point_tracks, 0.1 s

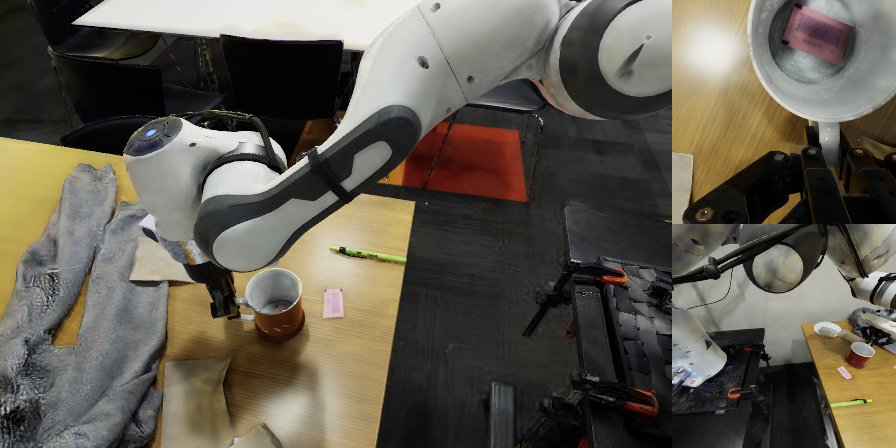R -171 140 722, 9 69 71, 23 68 -69, 14. Camera 683, 0 -69 -72
0: (211.4, 262.9, 0.636)
1: (232.1, 300.4, 0.734)
2: (233.4, 317.1, 0.710)

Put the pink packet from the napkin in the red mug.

0: (212.3, 263.6, 0.637)
1: (232.4, 295.7, 0.742)
2: (234.6, 323.5, 0.703)
